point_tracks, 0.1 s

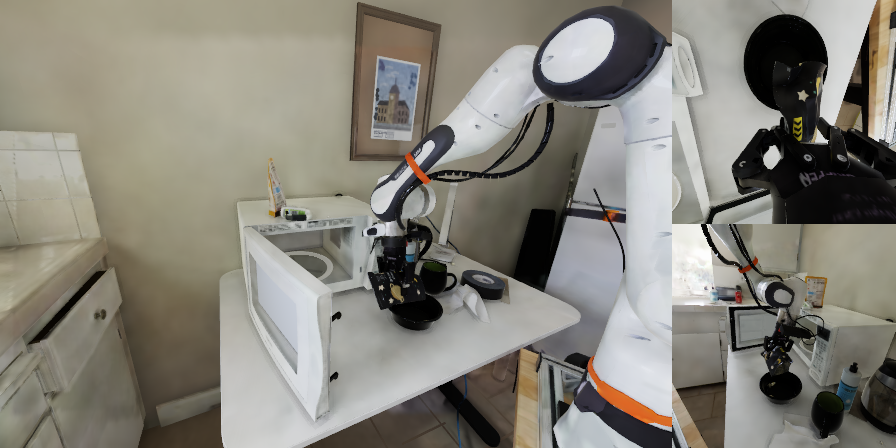R 184 202 780, 7 99 8, 50 4 -87, 62. Camera 544, 3 -96 -29
0: (394.2, 251.5, 0.770)
1: (387.2, 286.8, 0.816)
2: (406.2, 293.8, 0.745)

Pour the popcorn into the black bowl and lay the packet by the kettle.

0: (391.1, 251.6, 0.789)
1: (383.7, 288.3, 0.810)
2: (392.0, 292.2, 0.771)
